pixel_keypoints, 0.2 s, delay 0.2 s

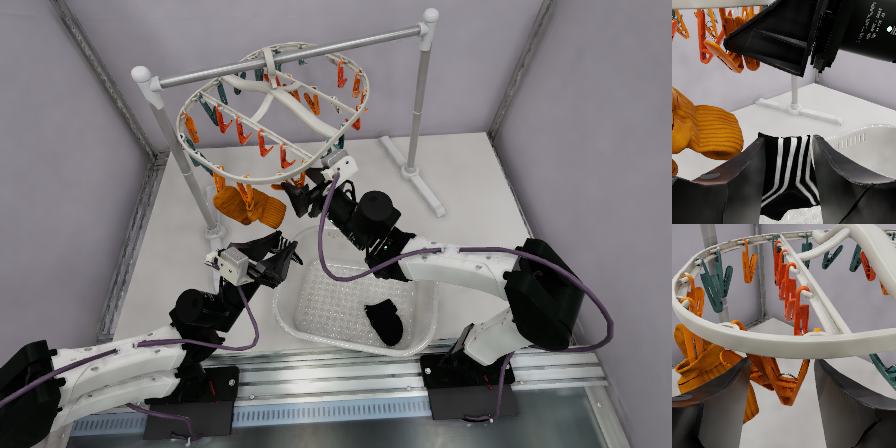R -77 -92 724, -69 -70 20, 71 -59 39, 47. L -108 33 722, 55 -83 12, 81 48 -34, 36. Camera 881, -3 -56 -83

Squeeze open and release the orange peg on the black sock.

R505496500451447505479419505 L412601500450528509443521492
